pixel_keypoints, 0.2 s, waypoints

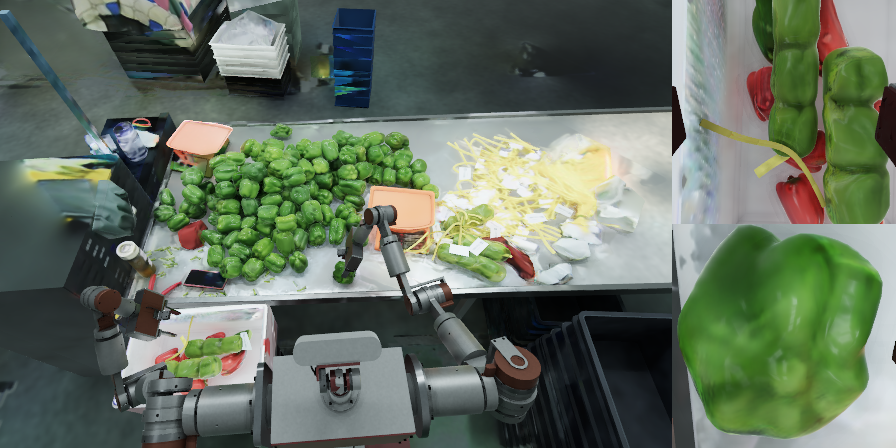R 35 172 1452, -29 67 69, 4 -71 70, 84. L -574 355 1267, 46 47 75, 7 82 -56, 72. Camera 1368, -3 -57 -82

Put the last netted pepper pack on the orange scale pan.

R518530485508574485509544486 L311634500337666502342632497
